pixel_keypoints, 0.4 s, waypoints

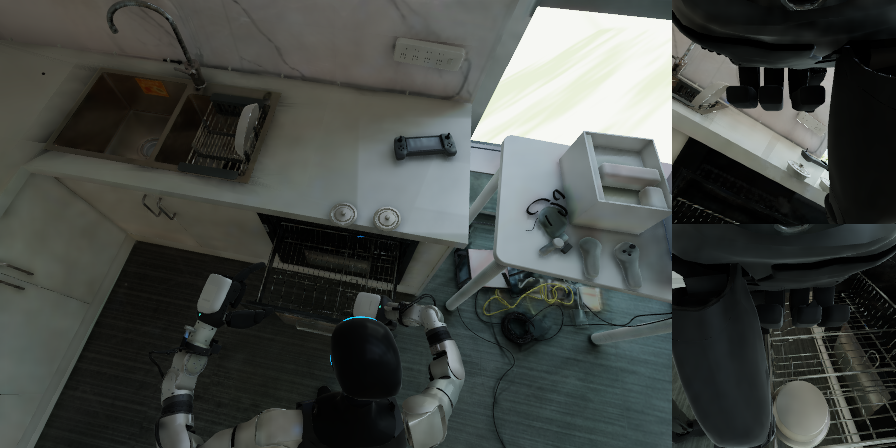R 112 325 1144, 5 44 90, 98 15 -12, 104, tips -7 -49 198, -6 -173 206, 2 -81 117, 27 -85 123, 49 -87 125. L -181 160 878, 84 -20 50, 15 98 15, 105, tips -30 -38 209, -28 -161 211, -24 -74 121, -47 -80 116, -69 -87 113. Camera 996, -1 -43 -90

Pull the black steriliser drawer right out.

R534641492513647491550658493
